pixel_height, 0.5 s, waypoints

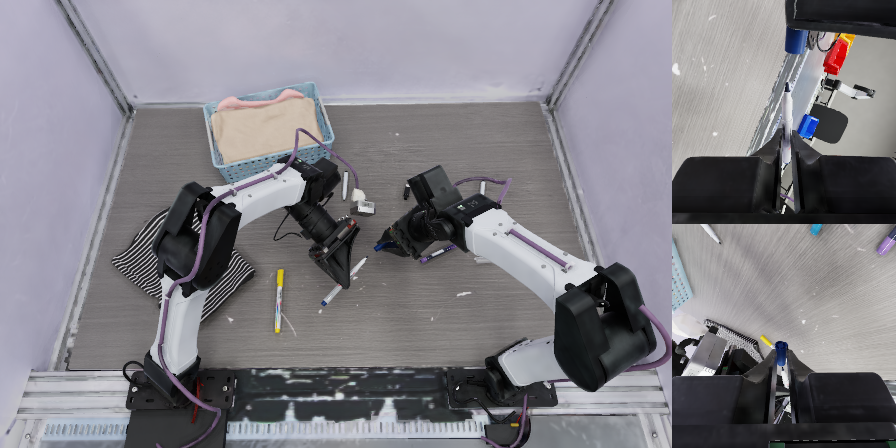R 86 829 423, -35 87 36, 57 50 -65, 12. L 2 835 345, 65 51 -57, 39 -86 -33, 9. Camera 949, -2 87 49, 100 2 0

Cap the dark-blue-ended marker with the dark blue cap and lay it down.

R383247118500497500488 L346281116500500500491
